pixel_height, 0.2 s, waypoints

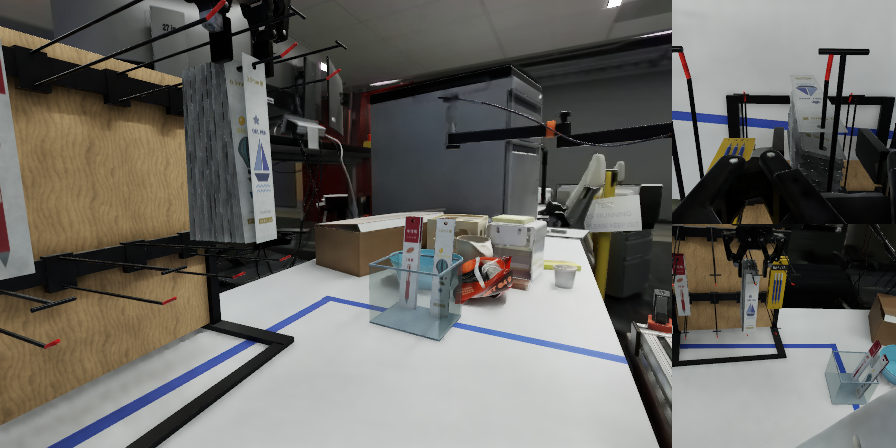R -89 -118 359, 0 100 0, -46 0 -89, 53. Camera 267, 0 13 99, 100 2 0

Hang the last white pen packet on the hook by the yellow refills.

R247061385500500500501
